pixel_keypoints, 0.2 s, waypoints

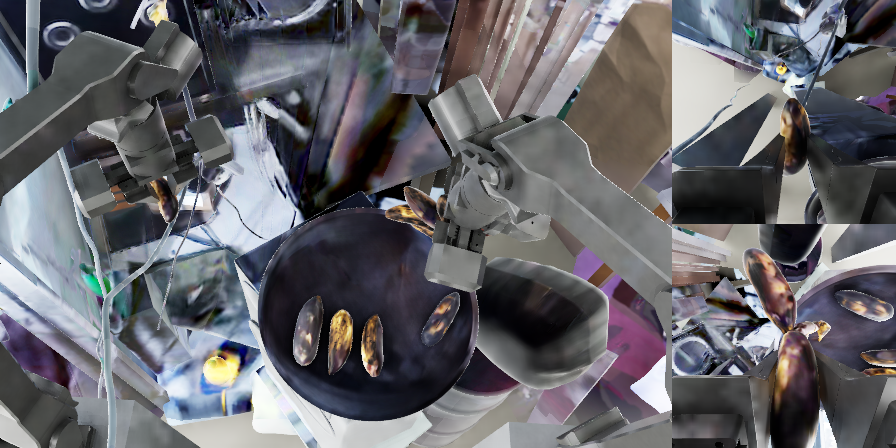R 143 -4 774, -10 23 97, -25 94 -25, 25. L -222 -39 797, -6 43 90, 88 -41 25, 17. Camera 810, 0 -46 -89

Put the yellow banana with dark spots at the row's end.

R589474504570484503562529506 L309379500341447499318462501
